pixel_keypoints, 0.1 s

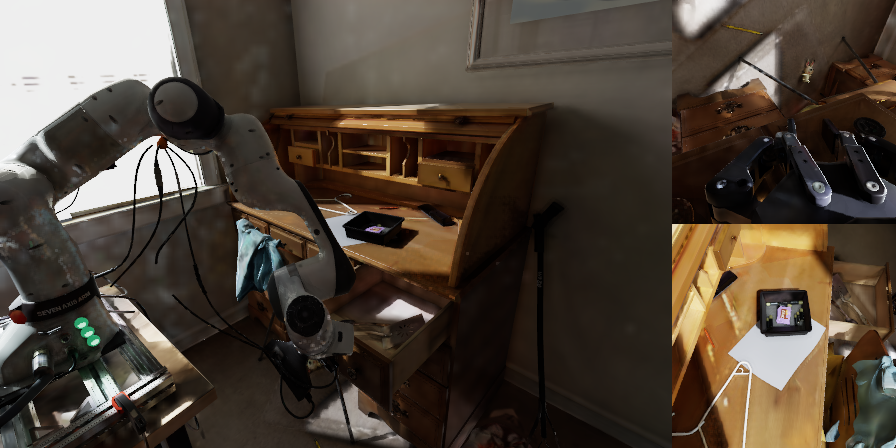R -45 345 865, 3 54 84, -67 -62 42, 30. Camera 847, -6 -92 -38

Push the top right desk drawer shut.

R501666555510691550500673547
